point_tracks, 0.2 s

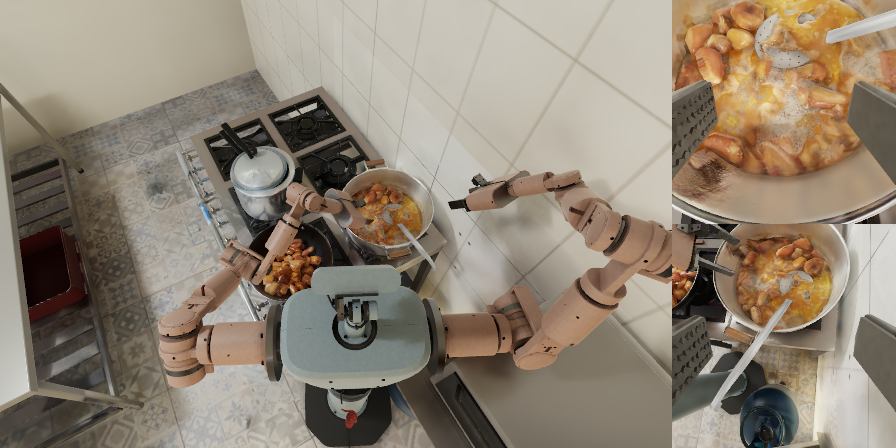R 382 -77 1111, -38 7 92, 81 -46 37, 82. L 106 -41 1401, 54 8 84, 48 79 -38, 76. Camera 1391, -2 -51 -86
0: (494.2, 192.5, 1.000)
1: (451.5, 205.9, 1.092)
2: (474.8, 191.3, 1.129)
10: (347.6, 209.6, 1.301)
11: (370.4, 223.1, 1.383)
12: (357.6, 203.3, 1.419)

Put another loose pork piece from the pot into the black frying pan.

0: (494.2, 192.5, 1.000)
1: (451.5, 206.0, 1.092)
2: (474.7, 191.3, 1.129)
10: (347.0, 207.8, 1.305)
11: (369.6, 221.6, 1.387)
12: (356.1, 202.4, 1.425)
